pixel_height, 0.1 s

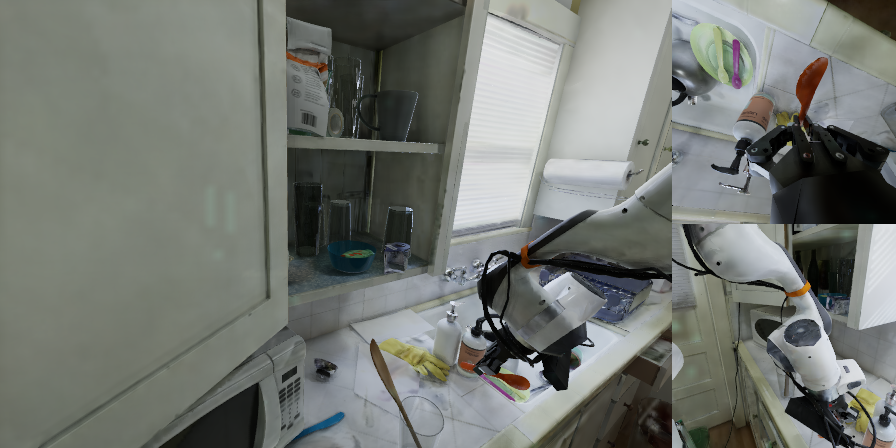R 404 539 595, -26 90 36, -67 10 -74, 15. Camera 825, 1 27 96, 100 -5 0

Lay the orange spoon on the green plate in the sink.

R501369296498505503485
